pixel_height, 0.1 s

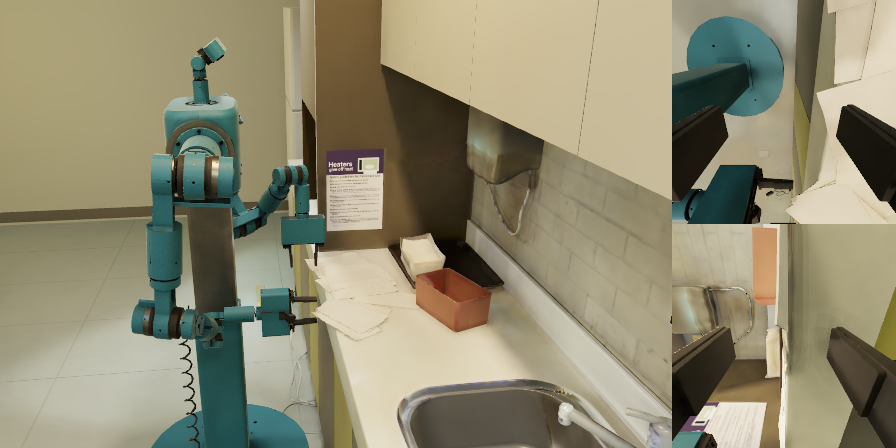R -70 879 1653, 99 0 14, 0 100 -1, 63. L -107 816 1866, 1 100 -7, 99 0 14, 72. Camera 884, 0 34 94, 100 0 0

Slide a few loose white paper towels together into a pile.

R315310005500501500494 L304262068
